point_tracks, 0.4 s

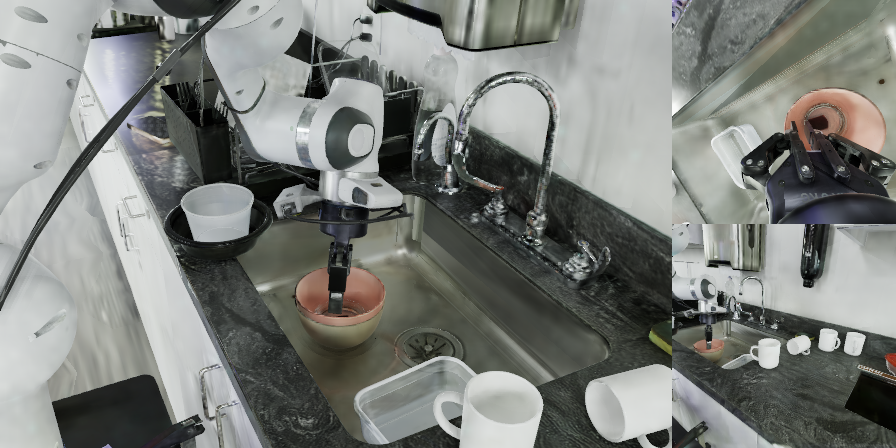R -1 125 1048, -10 97 21, 5 -21 98, 18. Camera 727, 0 -87 -50
0: (343.1, 229.2, 1.023)
1: (335.1, 306.8, 1.030)
2: (336.3, 299.0, 1.067)

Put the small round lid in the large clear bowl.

0: (345.0, 247.0, 1.044)
1: (337.7, 322.8, 1.052)
2: (338.9, 314.4, 1.089)
